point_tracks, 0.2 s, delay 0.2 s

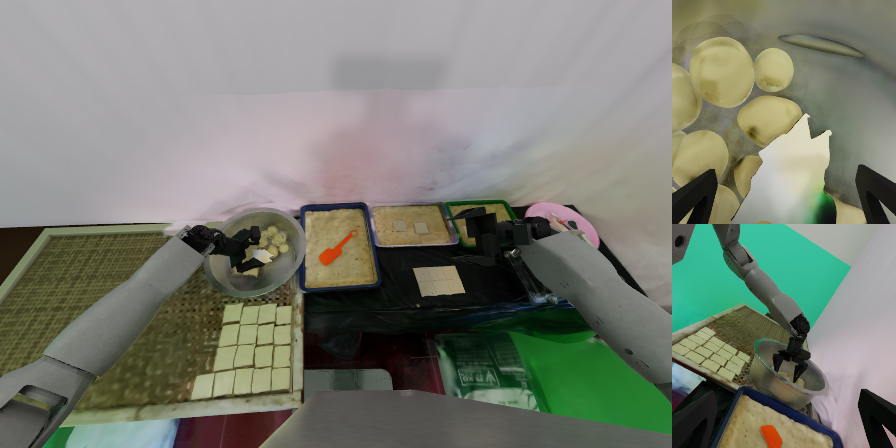R 279 35 533, -98 9 -19, -10 -99 5, 89. L -270 104 790, 53 29 80, 35 78 -52, 87. Base. Head 0 56. Camera 785, 2 -56 -83
0: (497.7, 233.8, 0.555)
1: (457.6, 262.1, 0.530)
2: (451.6, 215.9, 0.536)
10: (227.1, 246.4, 0.694)
11: (261.2, 267.4, 0.762)
12: (256.0, 241.2, 0.818)
base: (0.000, 0.000, 0.000)
head: (0.000, 0.969)

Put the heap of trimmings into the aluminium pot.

0: (497.8, 233.8, 0.555)
1: (457.6, 262.3, 0.530)
2: (451.7, 215.6, 0.536)
10: (213.9, 239.6, 0.643)
11: (251.9, 262.5, 0.711)
12: (246.7, 234.8, 0.766)
head: (0.000, 0.970)
